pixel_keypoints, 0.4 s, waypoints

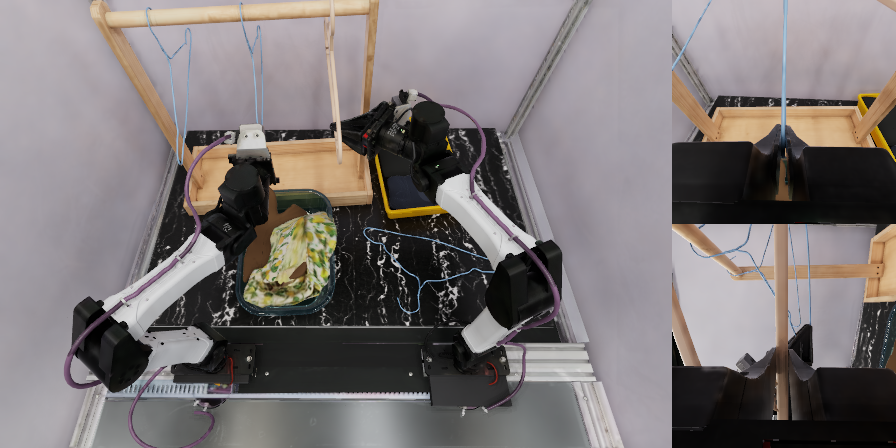R 5 -199 765, -83 -46 32, 7 49 87, 12. L -167 -159 806, -7 -86 51, 100 -6 3, 4. Camera 966, -2 -50 -86

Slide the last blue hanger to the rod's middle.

R548382540500345548501355533 L422460498445392500404395498
